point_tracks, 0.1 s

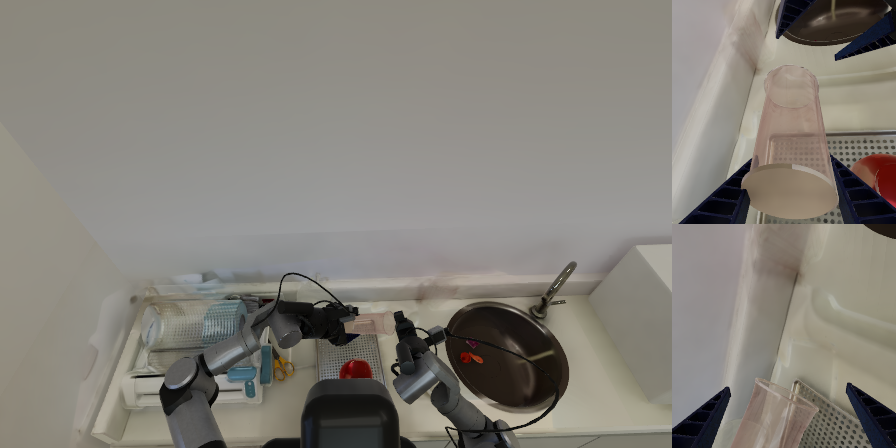R 215 329 1117, 11 -16 98, 32 94 12, 99. L 63 320 1113, 77 19 61, 16 86 -48, 61. Camera 1191, -3 -69 -72
0: (407.0, 345.8, 0.999)
1: (398.0, 310.1, 1.110)
2: (408.9, 343.9, 1.124)
10: (326.0, 324.1, 1.040)
11: (358.2, 337.7, 1.093)
12: (353.3, 312.2, 1.132)

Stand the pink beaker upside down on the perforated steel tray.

0: (410.3, 345.4, 1.000)
1: (400.6, 309.9, 1.111)
2: (412.0, 344.0, 1.124)
10: (324.1, 321.3, 1.036)
11: (354.7, 335.2, 1.095)
12: (351.1, 311.8, 1.130)
